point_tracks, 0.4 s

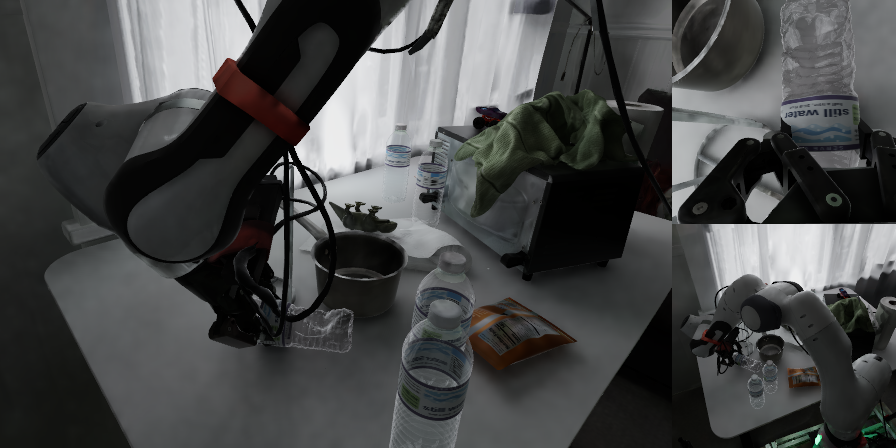R -87 136 586, 47 64 61, -10 73 -68, 51. Camera 412, 4 -90 -43
0: (218.1, 273.1, 0.512)
1: (278.3, 300.3, 0.610)
2: (268.0, 345.4, 0.562)

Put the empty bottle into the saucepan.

0: (219.7, 220.8, 0.463)
1: (278.0, 274.8, 0.547)
2: (272.8, 294.0, 0.526)
